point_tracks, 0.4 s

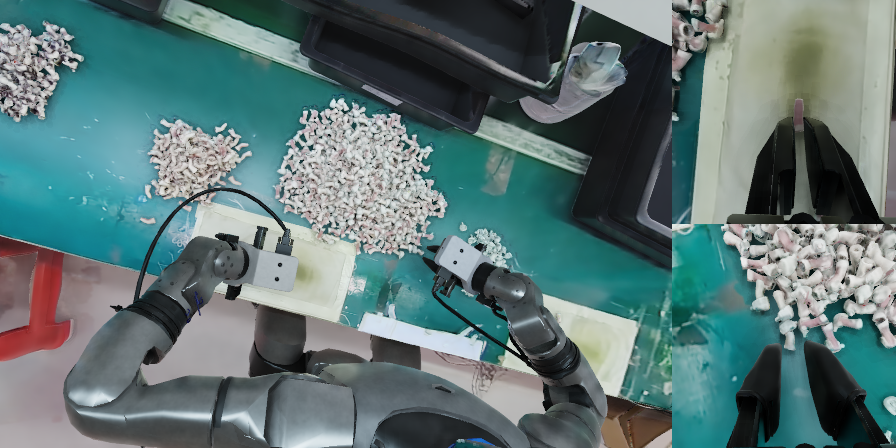R 162 54 757, -62 -28 73, 51 -86 10, 16. L -107 66 709, 35 11 93, -21 98 -4, 7. Camera 735, 20 0 -98
0: (490.2, 280.7, 0.669)
1: (424.3, 263.7, 0.755)
2: (434.3, 246.0, 0.759)
10: (227.5, 262.1, 0.597)
11: (268.7, 272.5, 0.708)
12: (272.2, 256.4, 0.709)

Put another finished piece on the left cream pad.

0: (484.2, 279.1, 0.682)
1: (420.1, 262.9, 0.768)
2: (430.4, 244.9, 0.772)
10: (227.4, 262.2, 0.583)
11: (270.6, 270.5, 0.694)
12: (273.3, 257.3, 0.695)
